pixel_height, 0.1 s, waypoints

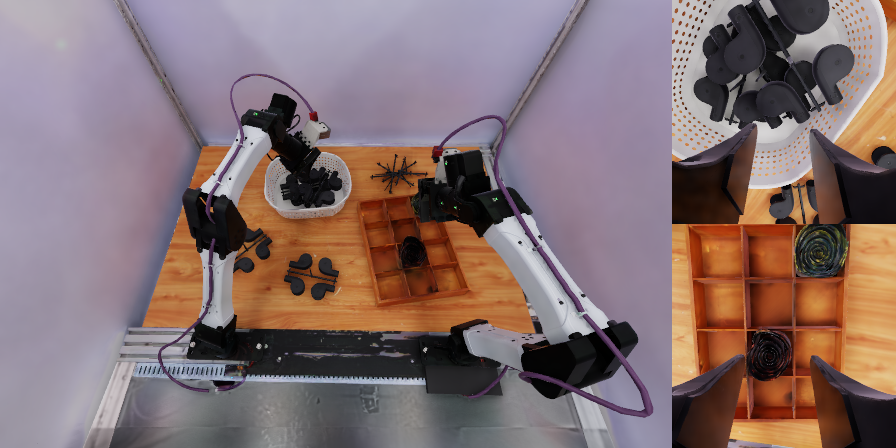R 231 624 405, -9 76 65, 99 0 14, 54. L -110 678 584, 44 85 29, 57 -1 -82, 40. Camera 853, -2 86 51, 100 2 0

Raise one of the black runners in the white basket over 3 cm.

R432210229501499501499 L307170173501498499494
